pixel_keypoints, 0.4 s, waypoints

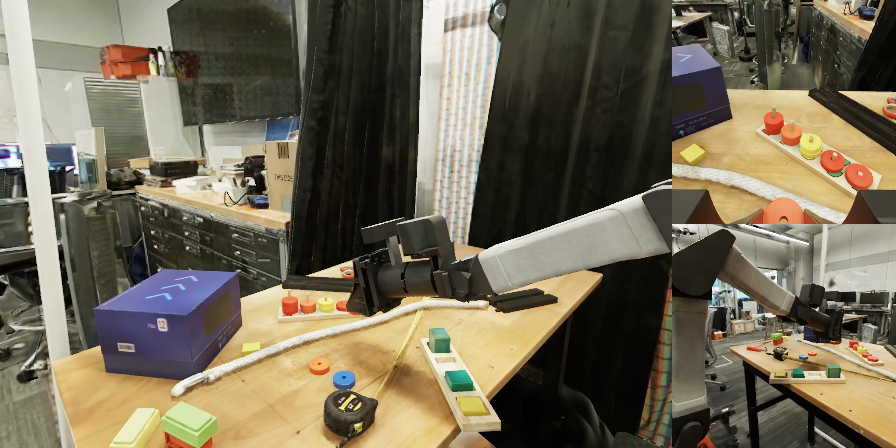R 40 153 690, -67 16 73, 71 -18 69, 32. Camera 393, -2 -97 -23

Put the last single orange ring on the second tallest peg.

R531597617483607613497598596
